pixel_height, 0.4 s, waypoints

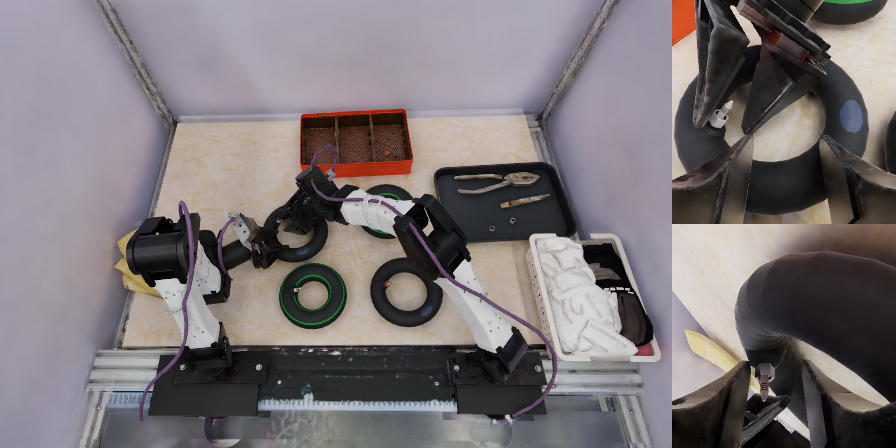R -174 940 532, -61 72 32, 56 68 -47, 39. L -180 926 470, 82 12 56, 56 -2 -83, 50. Camera 979, -3 88 48, 100 4 0

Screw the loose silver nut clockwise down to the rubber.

R284219043501503499501 L281247031486501500499
